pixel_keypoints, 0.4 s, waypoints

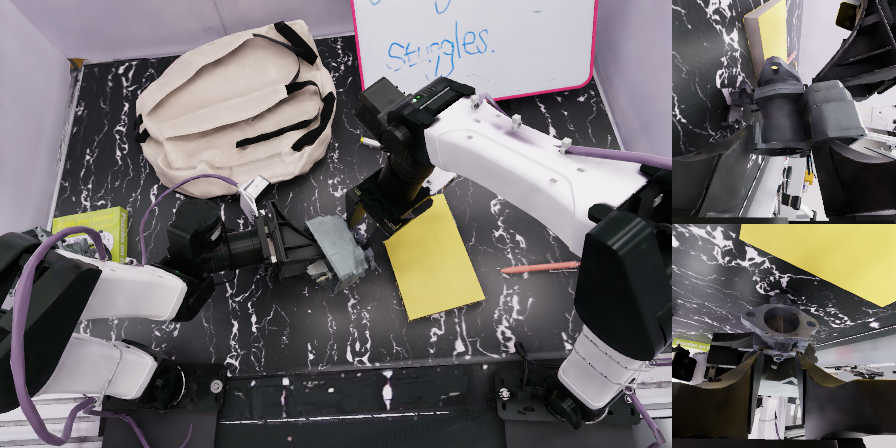R 44 10 645, -19 50 85, 66 70 -27, 37. L -28 49 667, 94 -19 28, 20 -38 -90, 63. Camera 717, -8 -36 -93

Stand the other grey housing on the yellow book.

R549460537529519524538532538 L408570500485539529481551473
